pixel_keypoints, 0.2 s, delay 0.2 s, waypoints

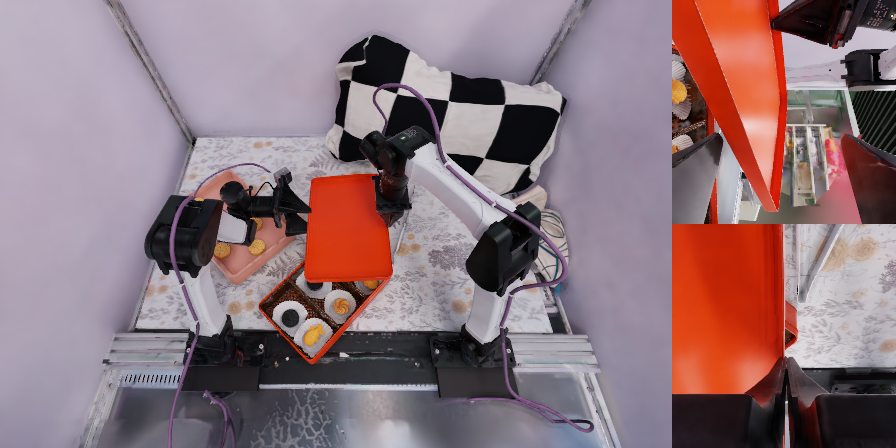R 131 -9 787, 3 39 92, 100 -1 -3, 2. L -69 -15 794, 100 -1 -2, -2 -52 -85, 88. Camera 857, -2 -51 -86

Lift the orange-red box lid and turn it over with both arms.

R558457494548489497554490498 L426493500471472496475509504
